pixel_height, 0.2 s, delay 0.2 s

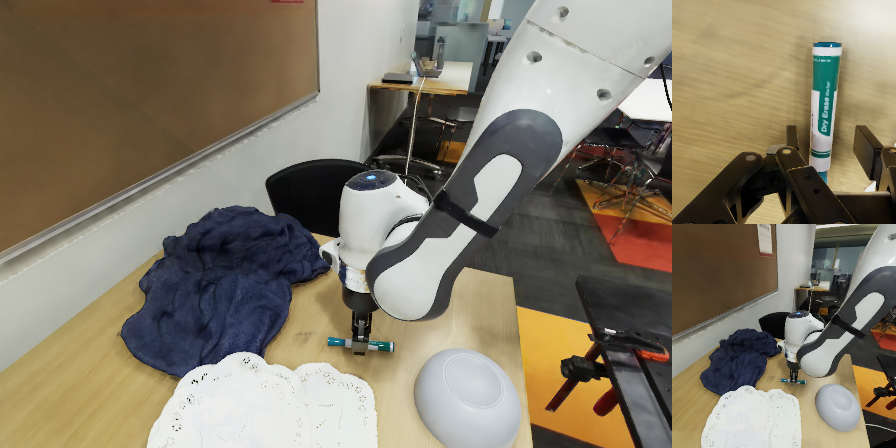R 51 539 401, 1 100 0, -11 0 -99, 45. Camera 566, 0 56 83, 100 -1 0

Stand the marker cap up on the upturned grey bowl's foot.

R356342015500500501496
